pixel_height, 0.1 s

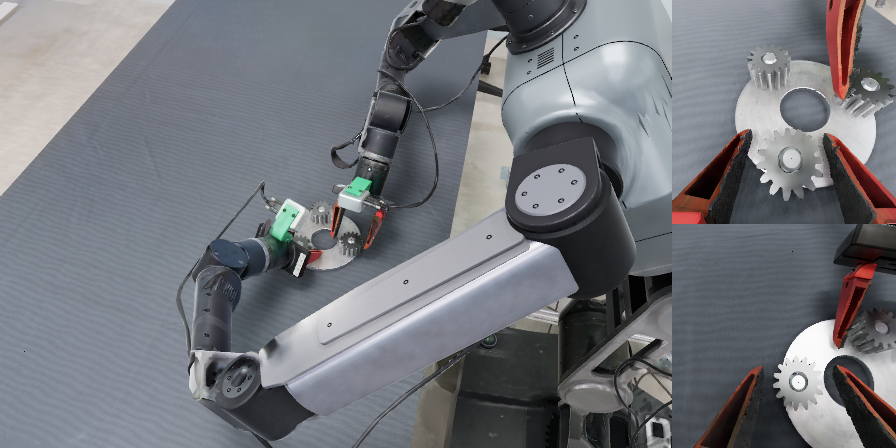R 31 784 633, -30 73 -61, -90 0 43, 58. L -60 811 629, 49 60 63, 79 -1 -61, 57. Camera 829, 0 77 64, 100 0 0

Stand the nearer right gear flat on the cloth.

R353239033500499500501 L301249014499500503501
